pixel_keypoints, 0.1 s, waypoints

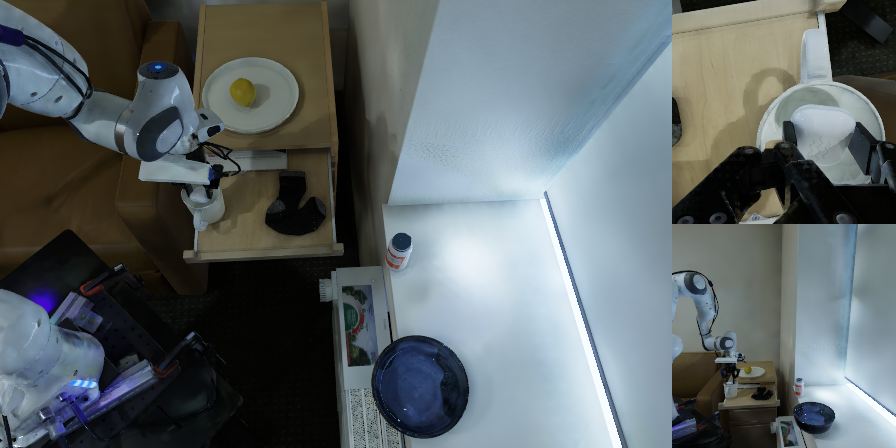R -317 -73 1140, -1 59 81, -99 -10 6, 44. Camera 1052, 1 -45 -89

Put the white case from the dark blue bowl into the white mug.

R358409527374461527365460524
